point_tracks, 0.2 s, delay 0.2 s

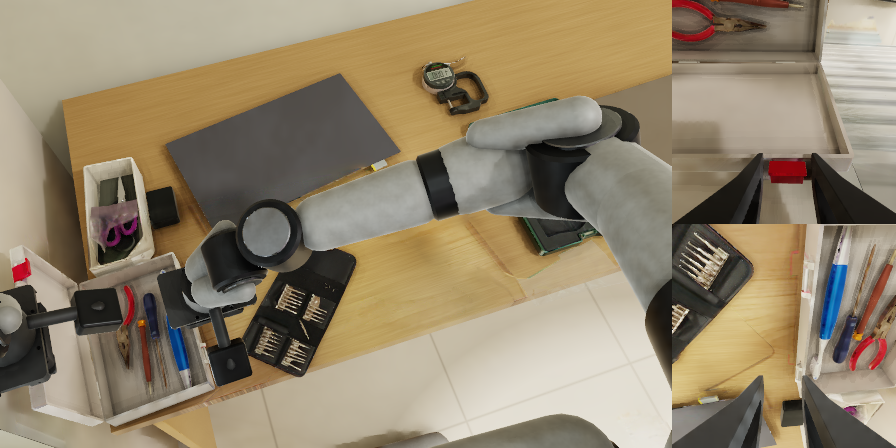R -165 103 776, -19 31 93, -92 27 -28, 24. L -332 156 661, -10 49 86, 36 83 -43, 30. Camera 851, 0 -47 -88
0: (207.3, 283.2, 0.664)
1: (224.9, 298.3, 0.782)
2: (191.6, 308.5, 0.769)
10: (-7.6, 327.9, 0.557)
11: (38.7, 386.4, 0.650)
12: (32.2, 344.7, 0.671)

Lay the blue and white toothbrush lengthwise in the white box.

0: (268.4, 221.8, 0.637)
1: (278.1, 246.3, 0.755)
2: (244.5, 256.1, 0.743)
10: (-7.6, 327.8, 0.557)
11: (38.4, 384.2, 0.651)
12: (32.6, 346.8, 0.670)
